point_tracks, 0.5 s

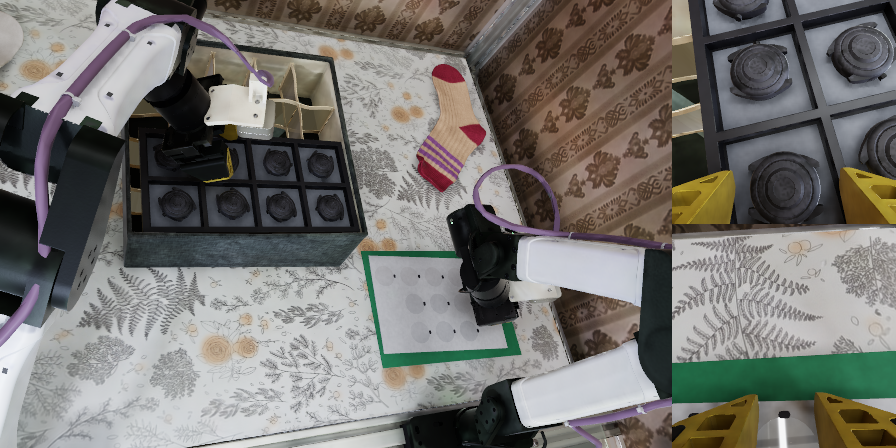R 270 131 913, 38 35 86, 13 90 -42, 26. L -144 -95 717, 31 43 85, -2 90 -45, 49. Camera 723, 38 -43 -82
0: (487.1, 284.4, 0.810)
1: (493.7, 289.2, 0.923)
2: (500.7, 315.6, 0.903)
10: (175.5, 94.1, 0.615)
11: (223.9, 173.8, 0.702)
12: (229.6, 130.3, 0.732)

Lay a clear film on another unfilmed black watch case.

0: (486.5, 285.8, 0.811)
1: (493.2, 290.9, 0.924)
2: (500.1, 316.7, 0.905)
10: (174.6, 100.4, 0.628)
11: (222.2, 178.3, 0.714)
12: (226.8, 136.0, 0.745)
